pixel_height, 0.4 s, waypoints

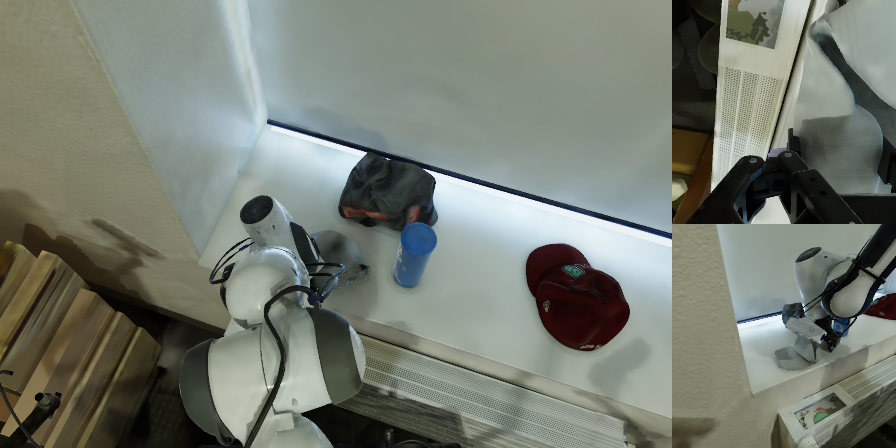R -27 1254 476, 31 95 -6, 9 3 100, 53. Camera 1311, 1 89 45, 100 -1 0

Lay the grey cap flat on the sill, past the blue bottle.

R318275055503504500460
